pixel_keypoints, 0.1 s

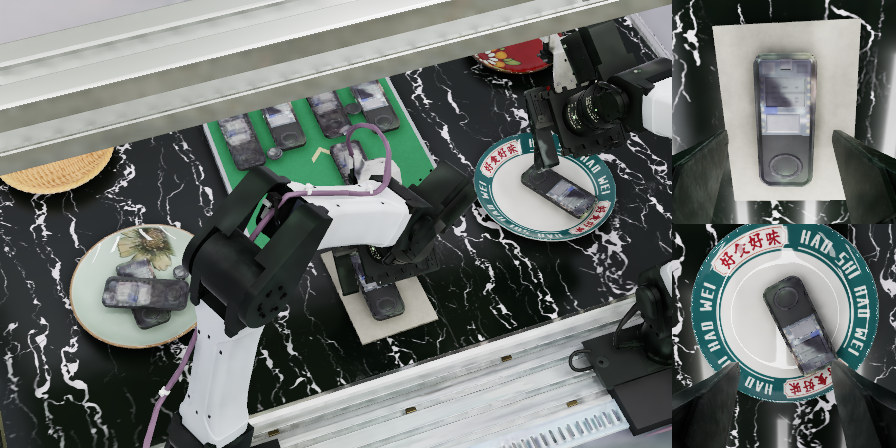R 308 -97 1431, -19 8 98, 94 -27 21, 64. L 53 65 1404, -22 8 97, 94 -25 23, 78. Camera 1198, 0 -61 -80

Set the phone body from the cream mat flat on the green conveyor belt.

R762372500696407500752381500 L565576507577563507506594508
